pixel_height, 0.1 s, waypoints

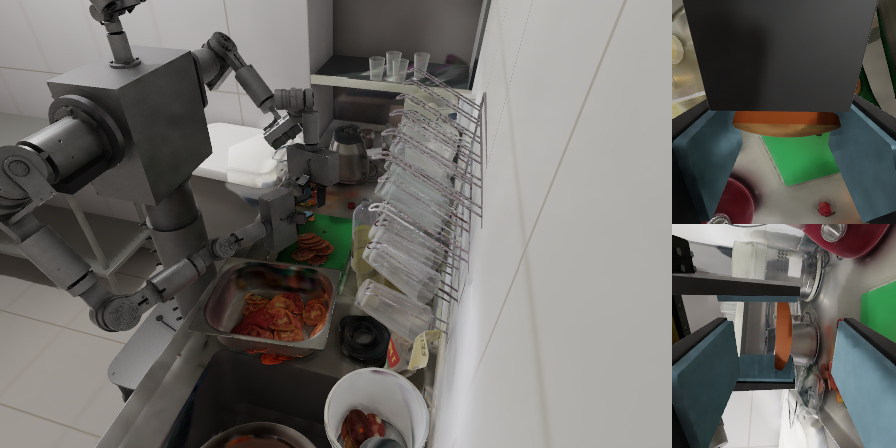R -83 673 921, 64 13 76, 3 98 -19, 46. L -63 671 949, 2 98 -19, -78 13 61, 44. Camera 888, 0 63 78, 100 0 0

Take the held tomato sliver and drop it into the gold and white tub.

R307206216500500501499 L306204224499500500499
